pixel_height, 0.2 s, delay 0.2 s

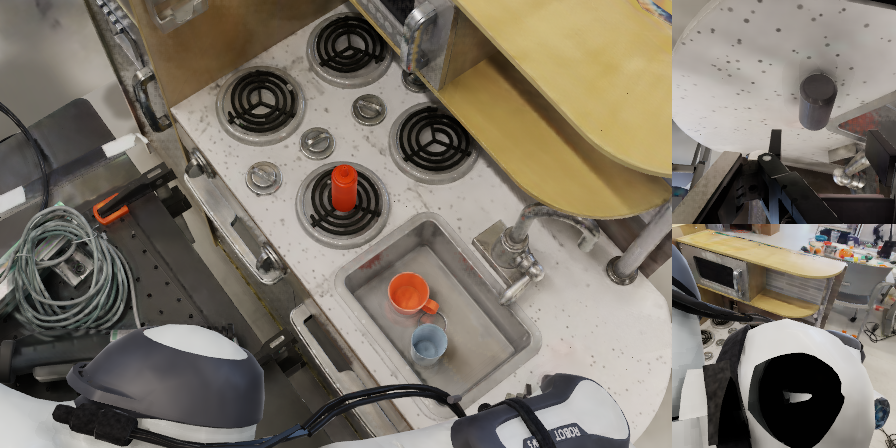R 269 1091 223, 17 74 65, -97 0 26, 64. Camera 1144, 0 92 39, 100 0 0

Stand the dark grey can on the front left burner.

R550406018500497500499
